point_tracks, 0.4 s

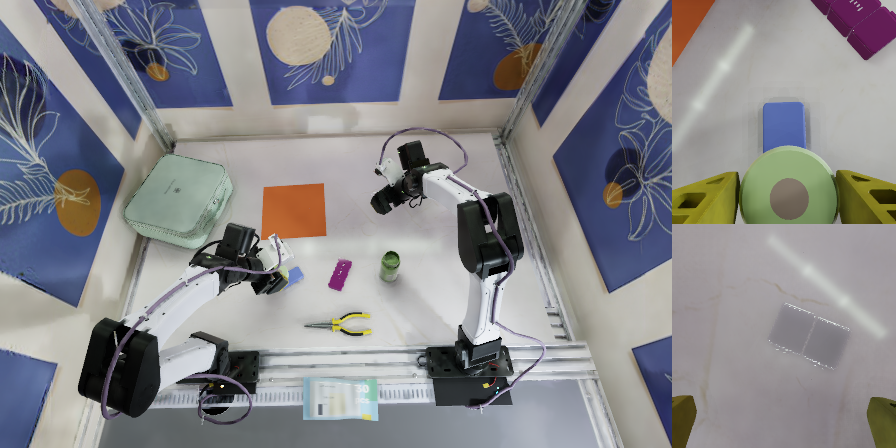R 154 -83 1084, -31 12 94, 75 -58 32, 86. L -148 126 959, 51 16 85, 52 72 -45, 46. Camera 959, -3 -51 -86
0: (408.7, 187.2, 0.971)
1: (375.6, 206.0, 1.067)
2: (400.7, 186.1, 1.101)
10: (246.7, 269.6, 0.857)
11: (285.2, 282.2, 0.944)
12: (273.8, 262.4, 0.974)

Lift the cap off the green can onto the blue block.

0: (395.6, 171.0, 0.996)
1: (371.0, 194.6, 1.101)
2: (401.7, 182.1, 1.120)
10: (247.2, 272.1, 0.864)
11: (284.7, 283.3, 0.952)
12: (275.1, 266.6, 0.978)
